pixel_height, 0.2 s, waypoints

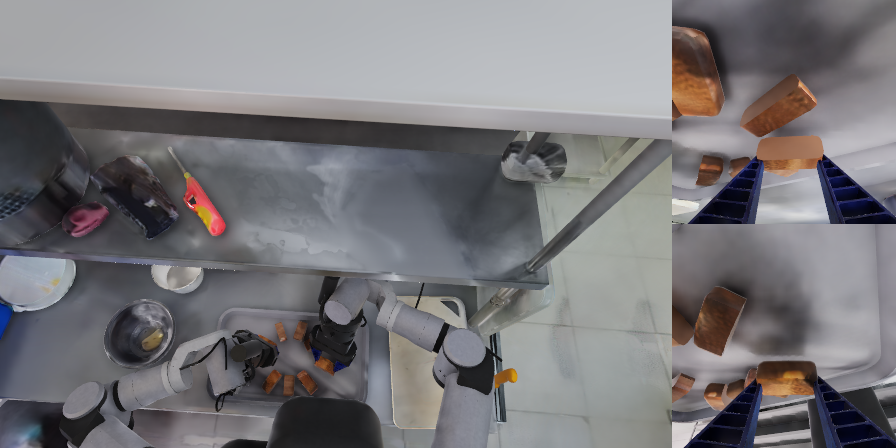R -5 1191 212, -17 94 -30, 88 0 -48, 48. L -168 1203 270, 16 94 29, -87 0 49, 50. Camera 1237, 1 88 47, 100 -2 0

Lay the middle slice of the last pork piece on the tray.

R318359032500462499497 L266343020500499500514
